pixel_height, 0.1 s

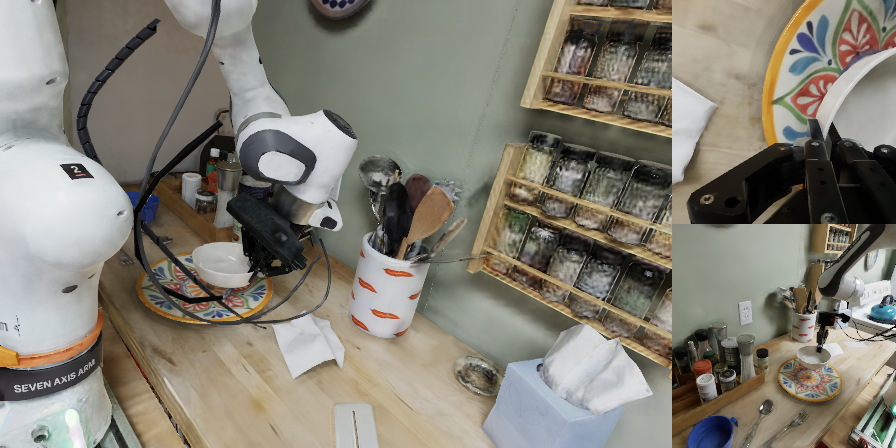R -83 429 719, -32 93 15, -81 -35 47, 6. Camera 513, 7 38 92, 98 -18 0

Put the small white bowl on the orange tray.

R236271077500500499494
